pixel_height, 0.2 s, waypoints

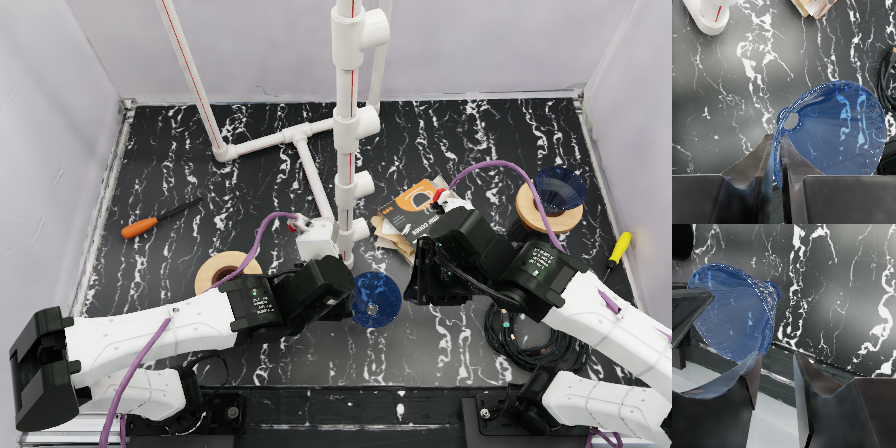R 113 772 326, -42 80 43, 91 38 17, 23. L 2 812 339, 40 65 64, 90 -39 -17, 5. Camera 976, -2 86 50, 100 2 0

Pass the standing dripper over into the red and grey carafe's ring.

R416291207498500502501 L346292165500499500495
